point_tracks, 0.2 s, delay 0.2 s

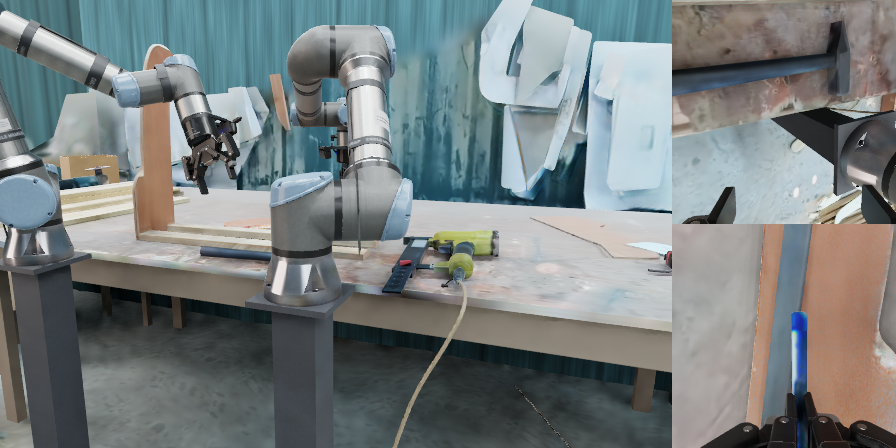R 39 -94 1673, 0 98 19, -26 -18 95, 8. L -267 -84 1129, 34 93 -12, 82 -35 -45, 88. Camera 328, 0 -98 -20
0: (347.6, 160.9, 1.651)
1: (348.6, 196.9, 1.660)
2: (346.3, 195.8, 1.687)
10: (203.7, 139.6, 1.143)
11: (236.7, 178.1, 1.105)
12: (203.1, 196.2, 1.153)

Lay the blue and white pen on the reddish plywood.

0: (329.3, 174.8, 1.689)
1: (330.1, 209.7, 1.702)
2: (328.8, 208.8, 1.721)
10: (203.9, 139.5, 1.143)
11: (236.8, 178.0, 1.105)
12: (203.2, 196.1, 1.153)
